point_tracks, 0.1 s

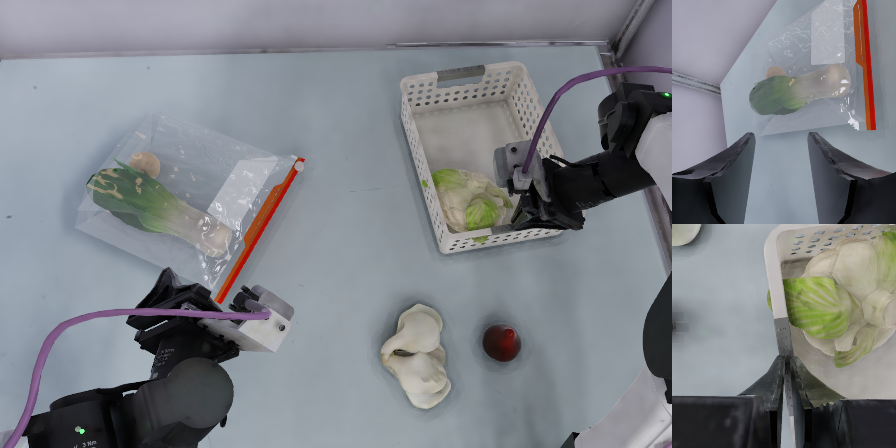R 248 -3 793, -66 31 68, -3 -92 39, 6. L -167 69 645, 5 -75 66, 62 54 56, 39. Camera 809, 0 -45 -89
0: (602.7, 191.2, 0.712)
1: (518.6, 230.4, 0.788)
2: (515.8, 213.3, 0.799)
10: (158.0, 386.6, 0.566)
11: (205.7, 298.4, 0.662)
12: (164.6, 272.6, 0.628)

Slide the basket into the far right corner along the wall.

0: (607.0, 185.9, 0.709)
1: (525.1, 238.5, 0.779)
2: (518.0, 200.0, 0.803)
10: (158.0, 386.6, 0.566)
11: (206.0, 298.6, 0.662)
12: (164.2, 272.4, 0.628)
